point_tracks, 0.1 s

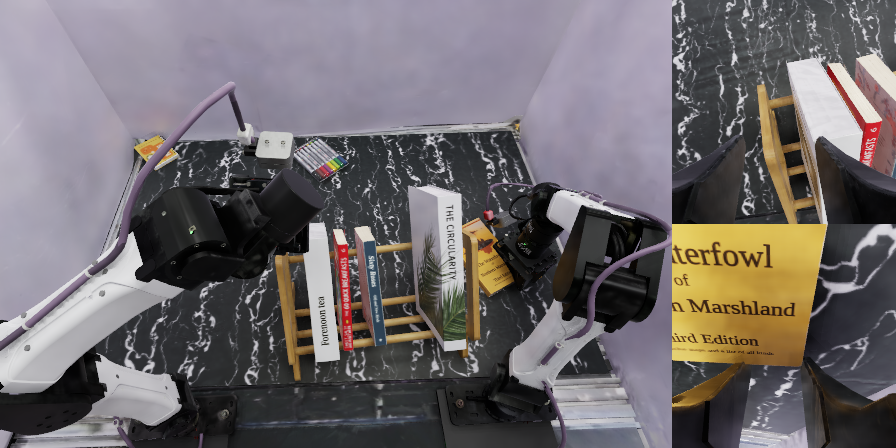R 429 126 884, 2 56 83, 88 -41 26, 34. L -85 -2 595, 7 -35 93, 100 6 -6, 50. Camera 830, -2 -56 -83
0: (547.9, 253.3, 0.784)
1: (515.8, 284.9, 0.877)
2: (533.8, 274.4, 0.891)
10: (260.2, 256.2, 0.483)
11: (302.9, 223.9, 0.593)
12: (257.9, 221.0, 0.597)

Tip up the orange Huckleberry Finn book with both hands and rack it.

0: (538.3, 233.8, 0.815)
1: (510.4, 267.5, 0.906)
2: (522.3, 253.1, 0.926)
10: (260.0, 256.1, 0.483)
11: (302.7, 223.9, 0.593)
12: (258.1, 221.0, 0.597)
